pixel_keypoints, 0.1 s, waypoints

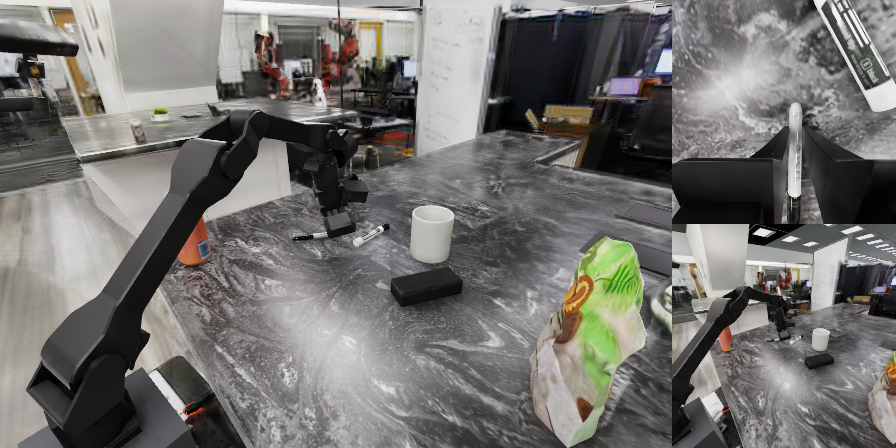R 3 14 799, 16 75 64, 23 60 -76, 11. Camera 388, -4 -89 -45

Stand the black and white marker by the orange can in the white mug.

R492448499500505495502512505
